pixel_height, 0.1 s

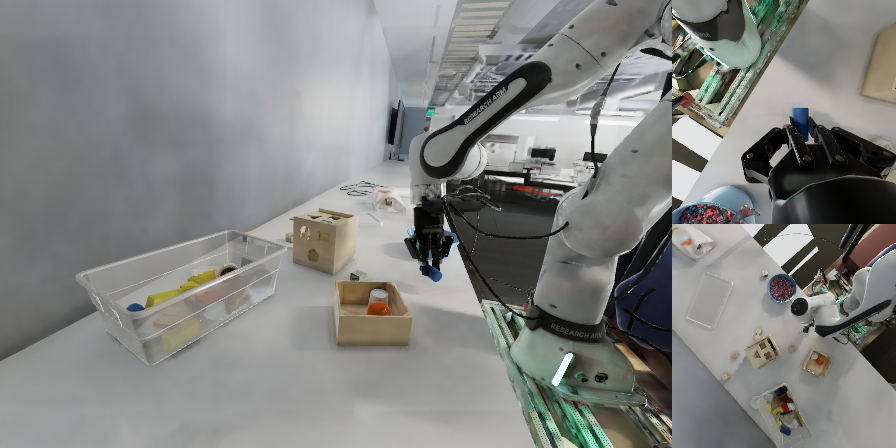R 263 308 661, 10 96 -28, -95 1 -31, 28. Camera 358, 2 29 96, 100 -6 0

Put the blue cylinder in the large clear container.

R415262075501495504472
